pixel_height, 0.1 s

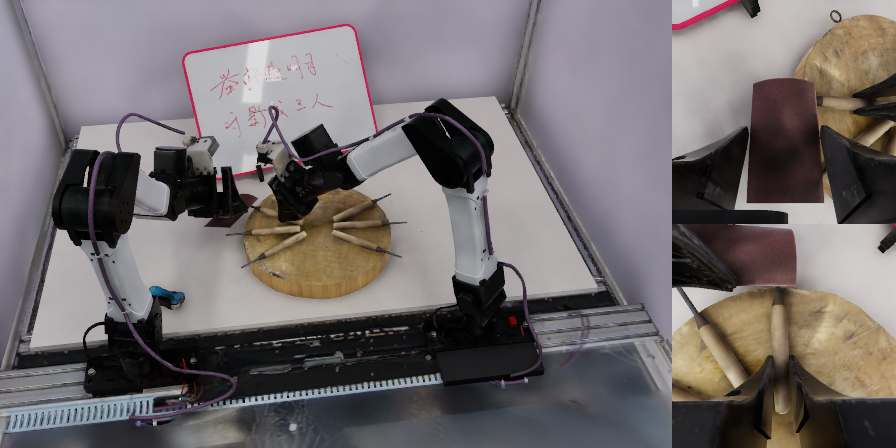R -111 978 1056, -69 65 32, 42 0 91, 15. L -224 964 1064, 49 49 72, 87 -32 -38, 66. Camera 1041, 0 69 72, 100 0 0

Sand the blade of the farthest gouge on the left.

R290225040493500492485 L227208067503496500480
